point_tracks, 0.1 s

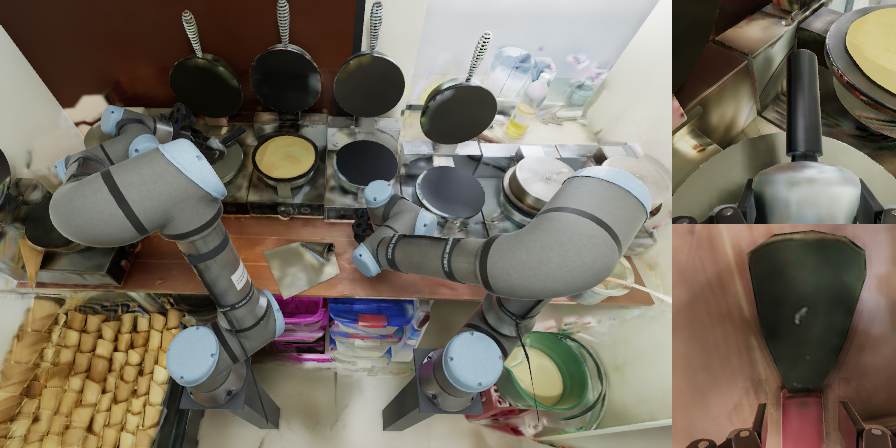R 184 103 1136, 25 59 77, 18 -81 56, 52. L -378 -244 1143, 60 5 80, 56 68 -47, 65. Camera 1018, 2 -57 -82
0: (388.4, 235.2, 1.043)
1: (392.7, 266.4, 1.116)
2: (394.8, 246.8, 1.156)
10: (182.7, 138.6, 1.047)
11: (223.6, 155.7, 1.123)
12: (212.7, 140.1, 1.163)

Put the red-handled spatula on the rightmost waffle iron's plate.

0: (389.3, 236.5, 1.049)
1: (394.0, 263.3, 1.130)
2: (395.2, 251.9, 1.153)
10: (183.3, 139.8, 1.051)
11: (225.4, 158.8, 1.122)
12: (211.8, 139.3, 1.172)
